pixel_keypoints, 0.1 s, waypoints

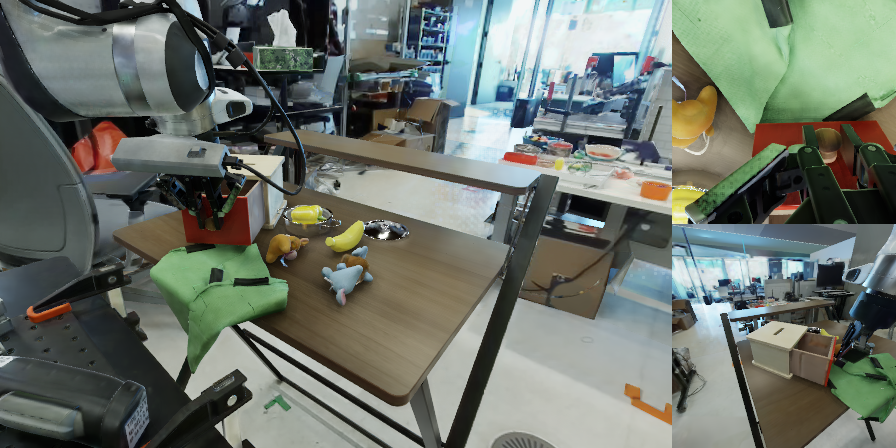R -207 -5 635, -2 79 61, -100 -6 5, 23. Camera 323, 3 -91 -40

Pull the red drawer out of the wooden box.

R361400499383497501371496499
